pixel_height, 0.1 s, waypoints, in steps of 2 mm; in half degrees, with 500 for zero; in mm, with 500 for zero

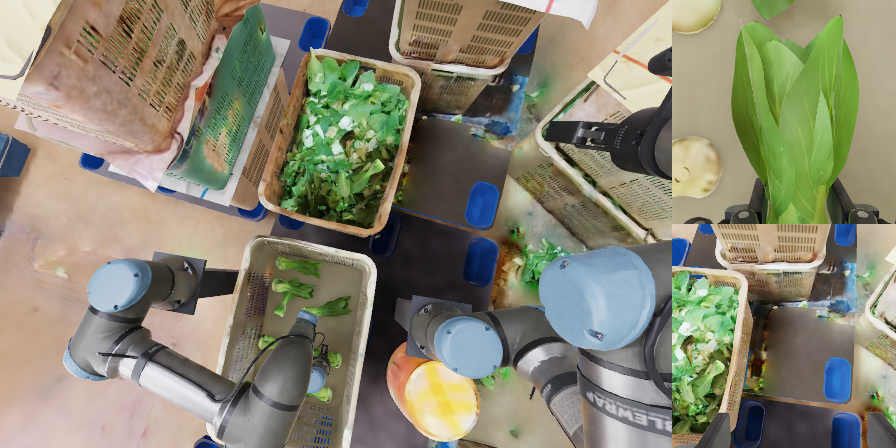R 353 456 216, 6 88 47, 99 2 -17, 88. L -128 1348 -329, -1 100 1, 21 0 98, 42. Camera 1533, -6 98 18, 100 6 0

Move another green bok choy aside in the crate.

R580137538500500500501 L326353090500500500460
